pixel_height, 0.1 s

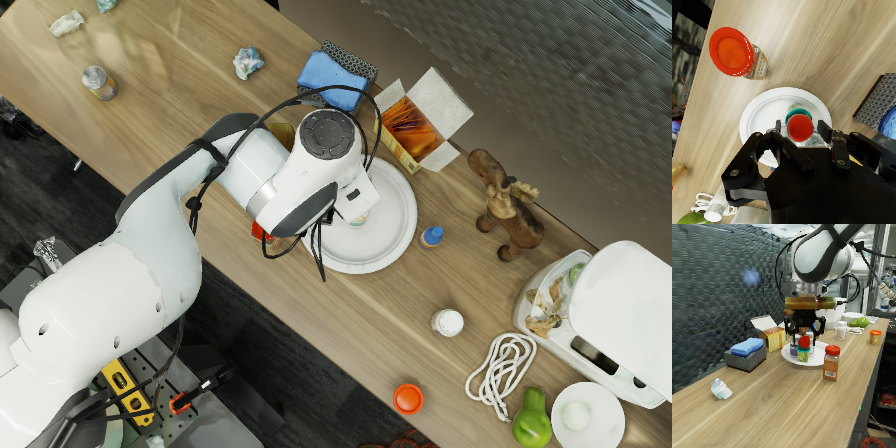R -6 1136 239, -1 100 0, 15 0 99, 62. Camera 1212, 0 99 16, 100 0 0

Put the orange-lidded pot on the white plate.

R333189115500495500499
